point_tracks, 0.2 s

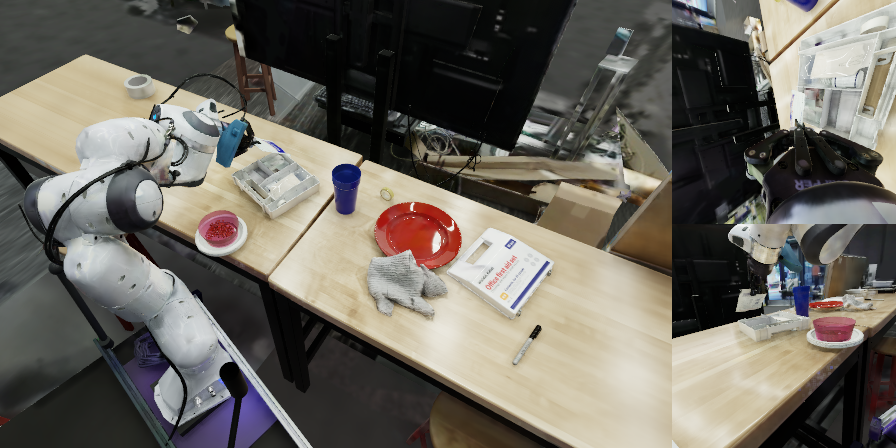R -252 -257 1275, 59 2 81, -47 82 32, 1. Camera 959, 0 -65 -76
0: (225.7, 135.6, 1.178)
1: (257.8, 140.1, 1.271)
2: (255.1, 146.1, 1.278)

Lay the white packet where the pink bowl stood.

0: (225.2, 132.6, 1.164)
1: (257.4, 136.7, 1.258)
2: (255.0, 142.5, 1.264)
